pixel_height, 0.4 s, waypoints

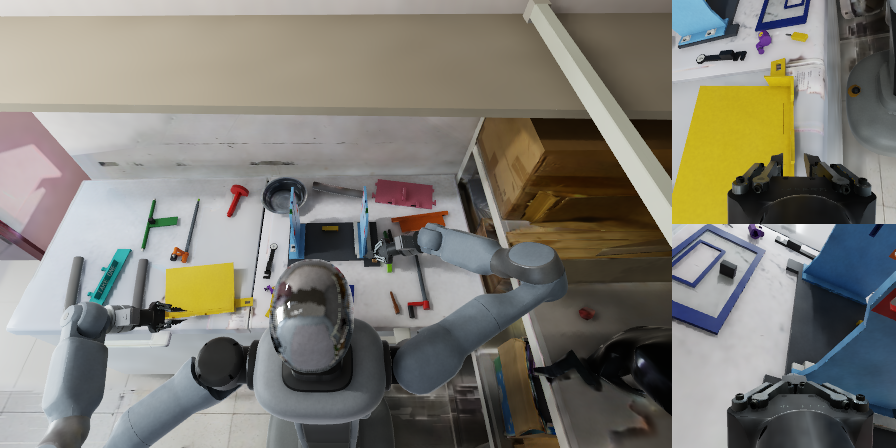R 99 1150 632, -68 71 17, -13 -35 93, 0. L -506 1112 395, 47 82 33, 10 33 -94, 26. Camera 1177, -1 83 56, 100 1 0

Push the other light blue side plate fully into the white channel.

R364254028500500500500 L184316064500500500501
